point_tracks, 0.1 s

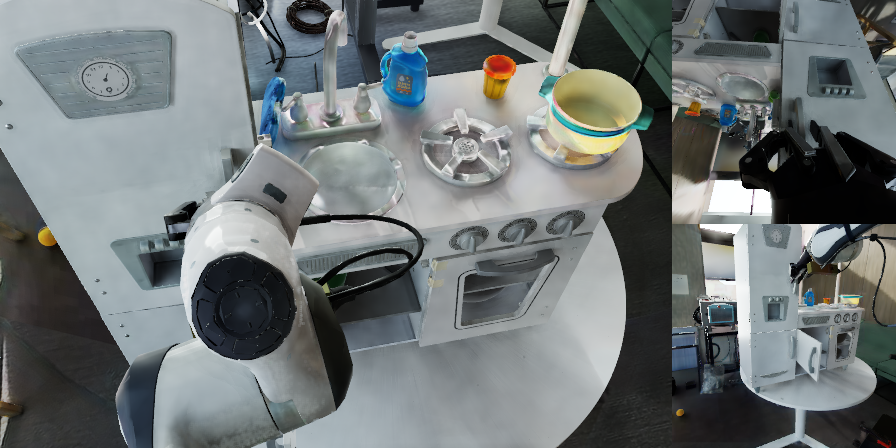R -120 -28 761, -17 -25 95, -97 18 -13, 36. Camera 1200, -1 -59 -81
0: (234.0, 225.5, 0.647)
1: (255.9, 195.2, 0.765)
2: (206.9, 204.0, 0.758)

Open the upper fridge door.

0: (233.6, 227.9, 0.641)
1: (255.8, 196.6, 0.759)
2: (206.9, 205.1, 0.752)
